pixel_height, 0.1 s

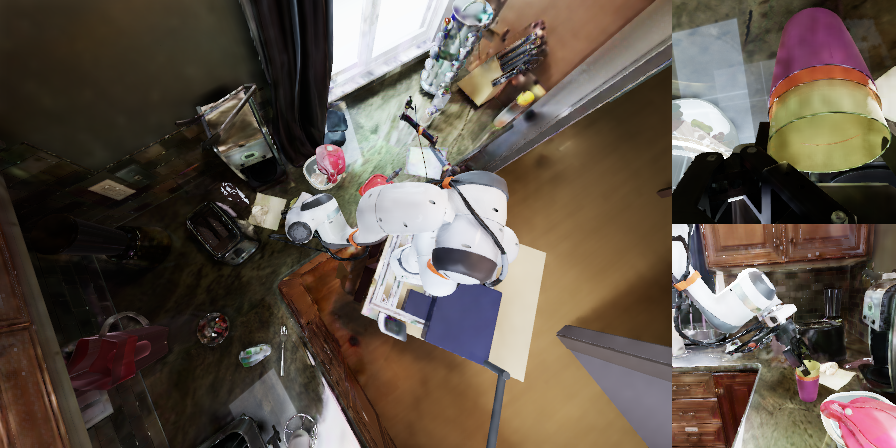R -155 881 287, -16 85 50, -95 0 -31, 77. Camera 988, 0 97 23, 100 0 0

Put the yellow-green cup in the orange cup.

R299205108500500500461
